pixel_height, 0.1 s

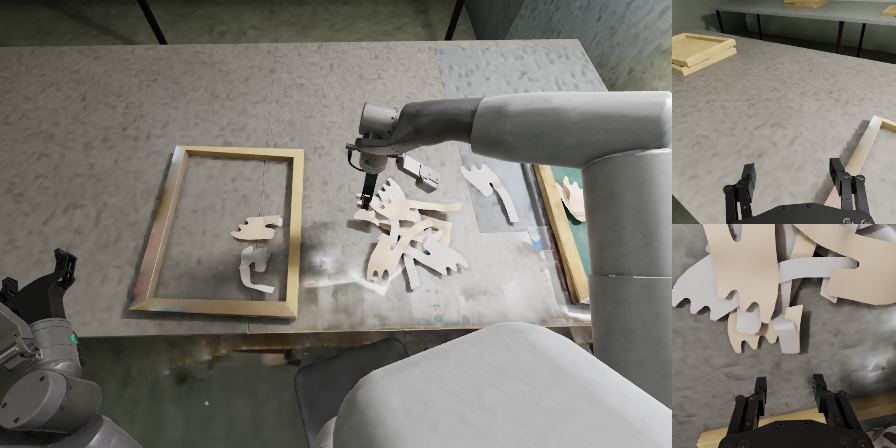R 78 665 408, -2 100 2, -24 1 -97, 44. L -493 494 165, -62 25 75, 77 0 64, 72. Camera 791, 0 89 45, 100 0 0

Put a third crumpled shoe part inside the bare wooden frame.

R369203105502499512501 L036269298500500500500
